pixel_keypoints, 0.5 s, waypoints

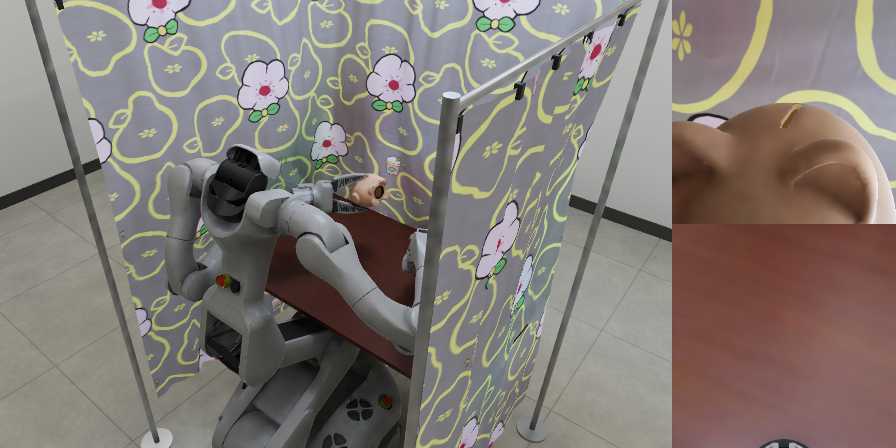R 271 154 1886, 12 25 96, 98 13 -16, 1. L 89 -102 1850, 95 -11 29, 0 -94 -35, 102. Camera 1236, 0 -83 -56

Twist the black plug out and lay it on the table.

R584566505582575504585577505 L492458500528435504527471496
